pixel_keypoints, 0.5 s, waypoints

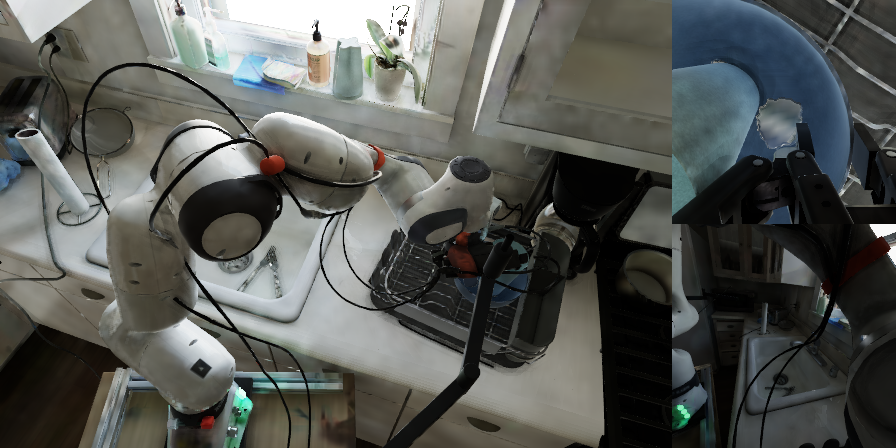R 288 109 1009, 18 59 79, -98 16 11, 28. Camera 1014, 0 -61 -79

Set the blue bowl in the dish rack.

R609493466627537468588546471
